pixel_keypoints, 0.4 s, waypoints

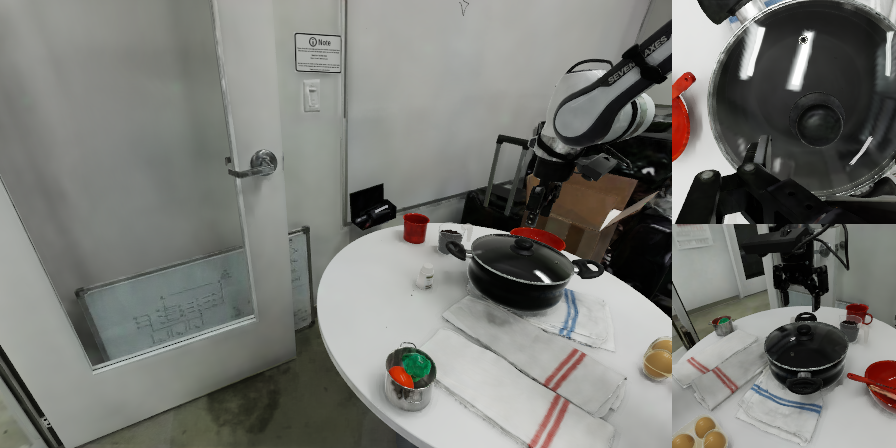R 503 -7 816, 1 90 44, -75 30 -59, 84. Camera 578, 1 -89 -45

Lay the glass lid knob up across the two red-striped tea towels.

R700466548695519546679538548
